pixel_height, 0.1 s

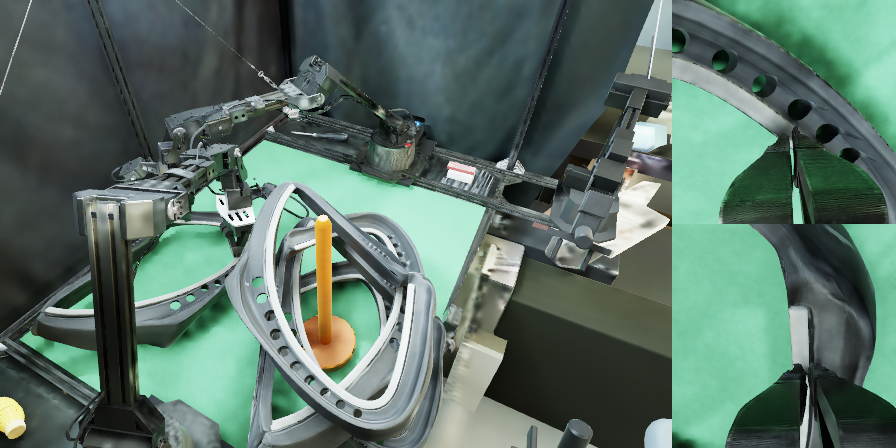R -337 641 714, -16 98 -10, -16 7 98, 0. L -212 663 623, 1 97 -23, 45 -21 -87, 0. Camera 723, 0 68 73, 100 -1 0

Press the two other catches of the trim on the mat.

R188219077501499498501 L234239100501500500500
